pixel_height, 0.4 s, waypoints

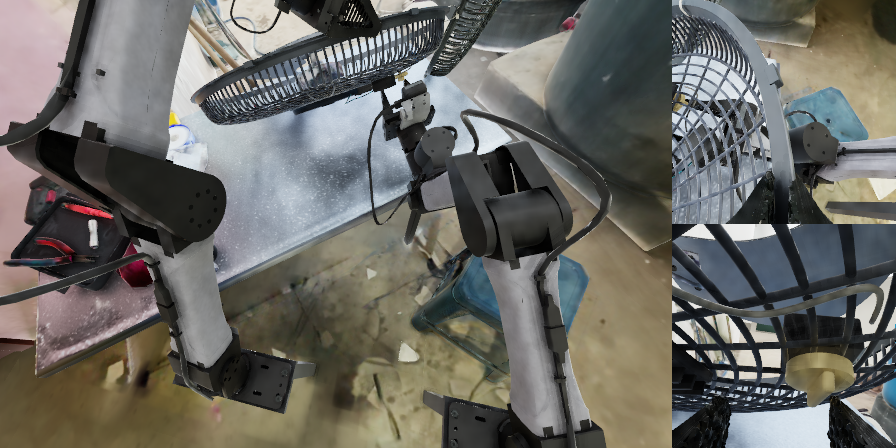R 79 433 525, -29 -31 91, 96 -14 26, 48. L 22 225 395, 75 64 17, 40 -24 -89, 8. Camera 557, -9 89 44, 99 10 0

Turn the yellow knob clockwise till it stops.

R402084139518536463501 L371019337504500499492
